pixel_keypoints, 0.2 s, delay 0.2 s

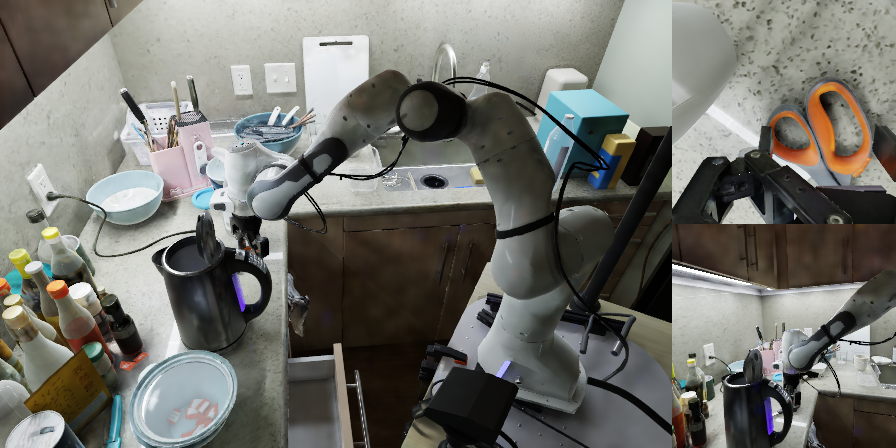R -236 87 1204, -6 78 62, 69 49 -54, 75. Camera 984, 0 -78 -62

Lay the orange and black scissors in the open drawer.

R411499505410544493417554520
